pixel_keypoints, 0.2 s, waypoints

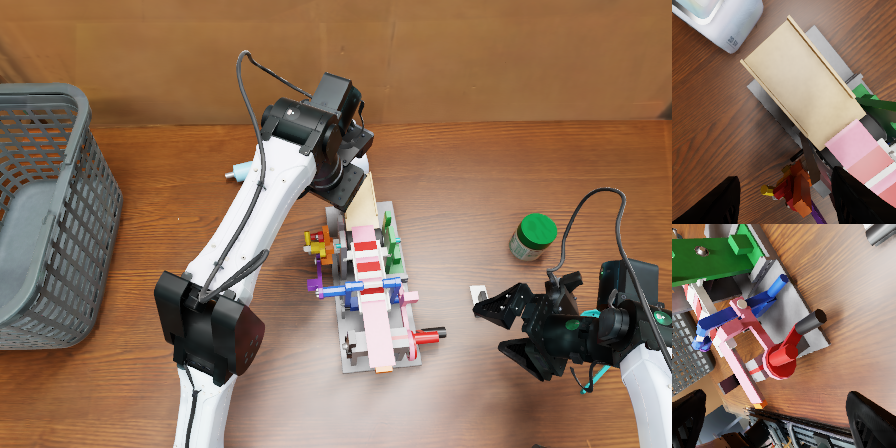R 238 156 699, -62 8 78, 56 74 37, 83. L -3 -55 782, 14 23 96, 85 47 -24, 51. Camera 866, -1 -48 -88

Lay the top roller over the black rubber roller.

R739668500641620499673689501 L468396534499449531467410530
